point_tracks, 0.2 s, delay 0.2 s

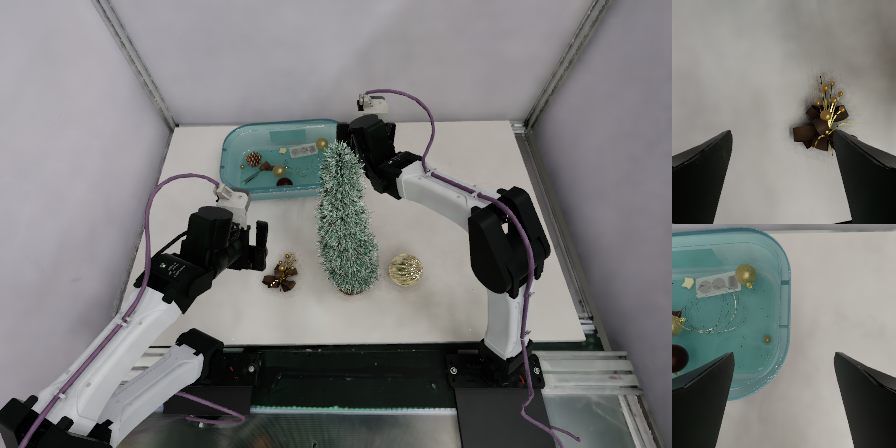R 57 -185 898, -13 -54 83, 99 -4 13, 84. L -199 51 790, 15 -29 95, 98 14 -11, 83. Camera 855, -3 -51 -86
0: (368.6, 169.7, 0.798)
1: (338.3, 150.1, 0.891)
2: (379.2, 149.6, 0.904)
10: (221.0, 269.0, 0.676)
11: (268.1, 250.5, 0.784)
12: (223.5, 243.4, 0.796)

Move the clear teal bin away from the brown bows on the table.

0: (357.6, 167.5, 0.816)
1: (336.2, 148.7, 0.919)
2: (376.0, 155.8, 0.925)
10: (221.0, 268.9, 0.677)
11: (268.4, 250.5, 0.784)
12: (223.3, 243.4, 0.796)
